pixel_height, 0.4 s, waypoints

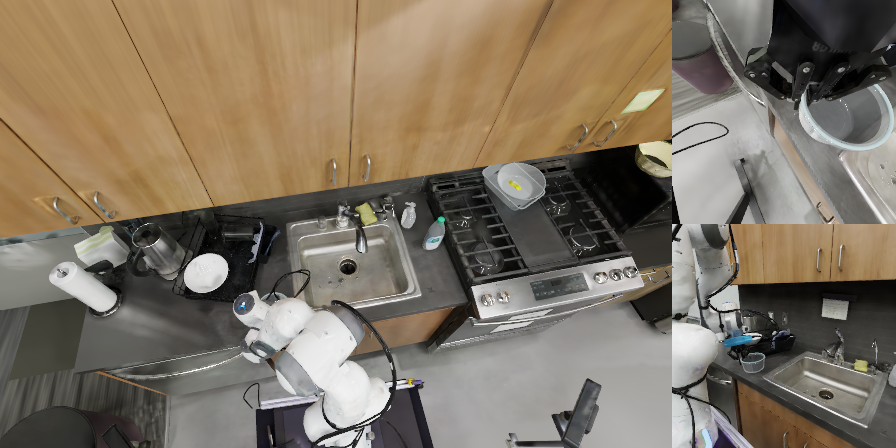R -277 1378 414, 3 100 9, 37 -10 92, 12. Camera 1576, 0 84 55, 100 0 0

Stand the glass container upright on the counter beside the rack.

R267327179499500500488
